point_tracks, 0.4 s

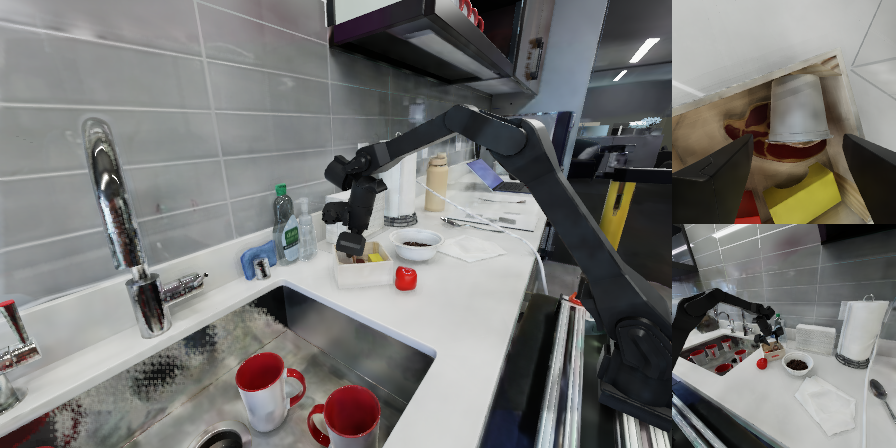R 41 59 696, -13 78 62, 23 -58 78, 54. Camera 349, -4 -95 -31
0: (360.4, 209.0, 0.622)
1: (349.2, 256.3, 0.667)
2: (354.4, 237.6, 0.725)

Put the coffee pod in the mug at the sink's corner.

0: (357.8, 220.4, 0.643)
1: (346.9, 265.4, 0.687)
2: (352.2, 246.7, 0.746)
